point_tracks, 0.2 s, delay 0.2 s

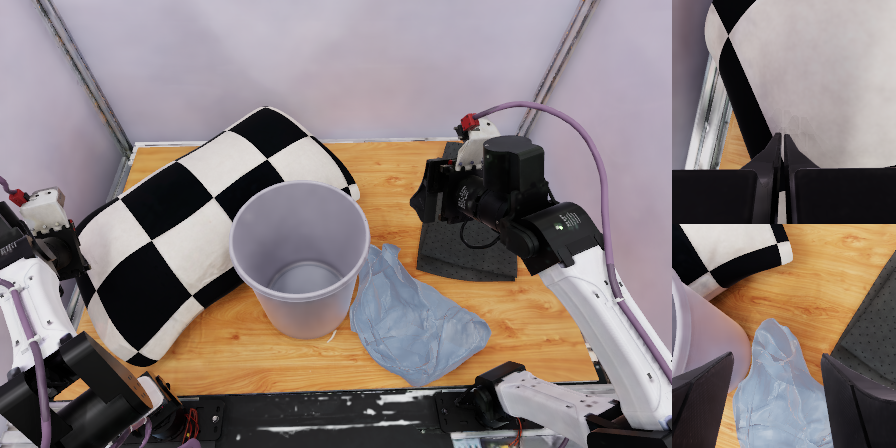R 165 -47 707, -37 -37 85, 93 -15 34, 64. L -492 72 794, -19 -13 97, 96 -23 16, 0. Camera 868, 1 -57 -82
0: (477.7, 222.4, 0.605)
1: (410.6, 199.7, 0.693)
2: (451.8, 193.6, 0.721)
10: (52.0, 277.5, 0.677)
11: (87.4, 260.1, 0.795)
12: (76.5, 262.7, 0.792)

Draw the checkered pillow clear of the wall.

0: (477.7, 222.4, 0.605)
1: (410.7, 199.8, 0.693)
2: (451.8, 193.7, 0.721)
10: (74.3, 281.6, 0.739)
11: (104.7, 264.5, 0.857)
12: (94.6, 266.6, 0.854)
